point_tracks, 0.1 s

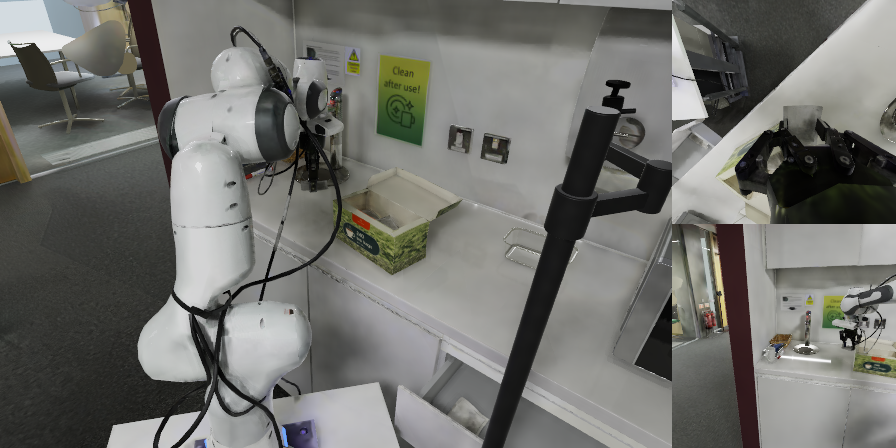R -66 -112 1235, 0 86 52, -11 -51 85, 52. Camera 717, 0 -85 -52
0: (311.6, 144.6, 1.173)
1: (313.5, 190.3, 1.204)
2: (312.0, 179.3, 1.265)

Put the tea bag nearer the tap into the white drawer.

0: (333.4, 150.0, 1.093)
1: (335.5, 195.2, 1.142)
2: (332.3, 190.1, 1.168)
